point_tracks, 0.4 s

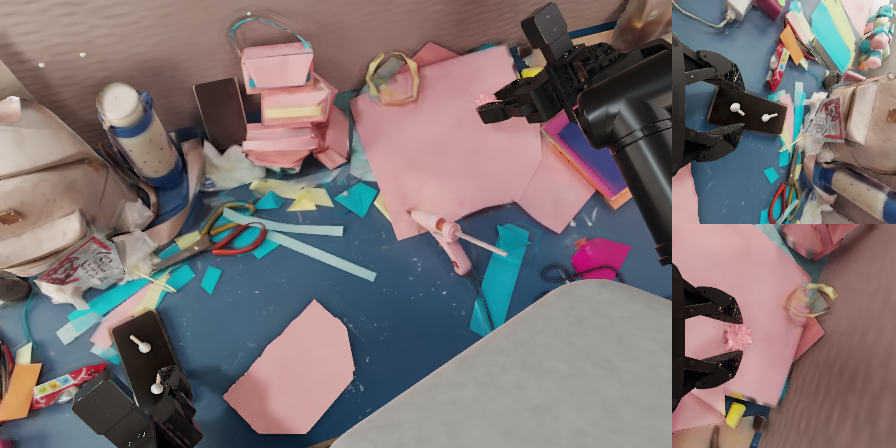R 275 -216 958, -37 -11 92, 75 -62 23, 41. L -272 235 769, -43 -17 89, 75 -62 24, 49. Camera 873, 0 -36 -93
0: (537.5, 95.6, 0.847)
1: (477.6, 113.0, 0.951)
2: (500.7, 93.9, 0.965)
10: (158.6, 430.4, 0.663)
11: (167.0, 371.0, 0.777)
12: (127.1, 404.1, 0.761)

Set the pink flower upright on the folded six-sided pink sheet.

0: (512.0, 103.3, 0.841)
1: (456.6, 120.6, 0.945)
2: (473.0, 103.5, 0.956)
10: (158.7, 430.4, 0.663)
11: (167.2, 370.9, 0.777)
12: (127.0, 404.3, 0.761)
